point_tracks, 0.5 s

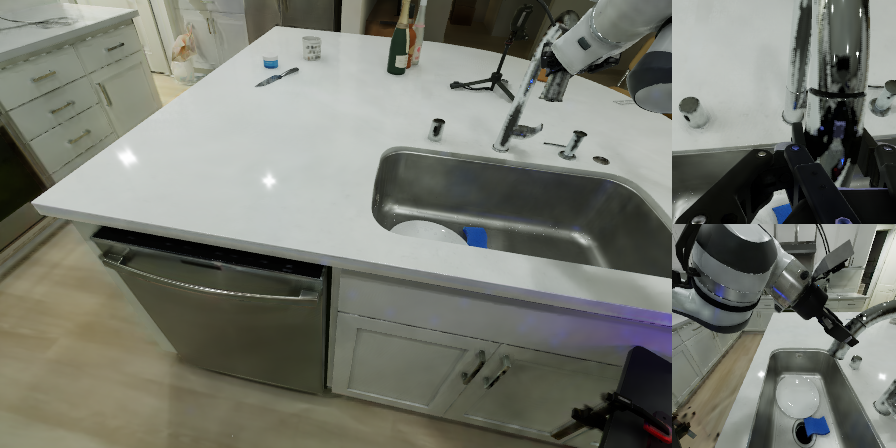R 489 -332 707, 21 -5 98, 96 21 -19, 38. Camera 525, 4 -73 -69
0: (591.4, 44.3, 0.590)
1: (546.0, 69.7, 0.713)
2: (575.2, 72.9, 0.701)

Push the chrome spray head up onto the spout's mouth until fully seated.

0: (591.1, 39.4, 0.590)
1: (556.2, 66.3, 0.709)
2: (566.2, 67.3, 0.705)
